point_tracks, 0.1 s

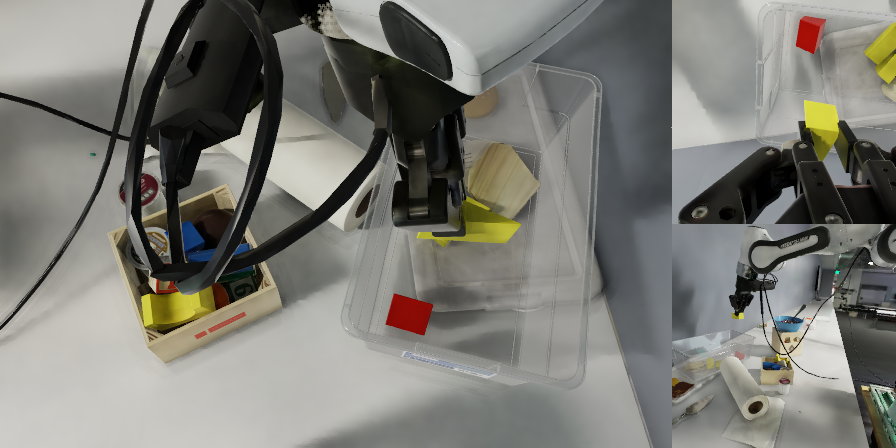R 74 -12 369, 29 54 79, 16 -84 52, 23. Camera 570, 0 -46 -89
0: (414.8, 65.3, 0.275)
1: (446.2, 232.9, 0.358)
2: (449.6, 178.9, 0.380)

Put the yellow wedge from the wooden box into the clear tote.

0: (520.4, 106.6, 0.299)
1: (523.8, 248.6, 0.384)
2: (526.4, 224.7, 0.395)
